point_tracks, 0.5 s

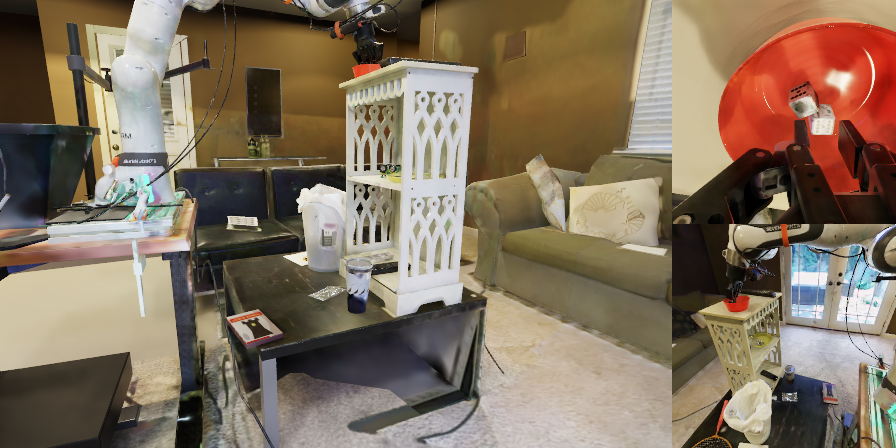R 133 -544 1298, 29 86 41, -64 -15 75, 22. Camera 517, 0 -98 -21
0: (364.4, 37.1, 1.248)
1: (377.3, 71.9, 1.282)
2: (368.8, 74.0, 1.314)

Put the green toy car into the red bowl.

0: (364.8, 36.2, 1.246)
1: (378.1, 71.2, 1.280)
2: (368.4, 73.2, 1.316)
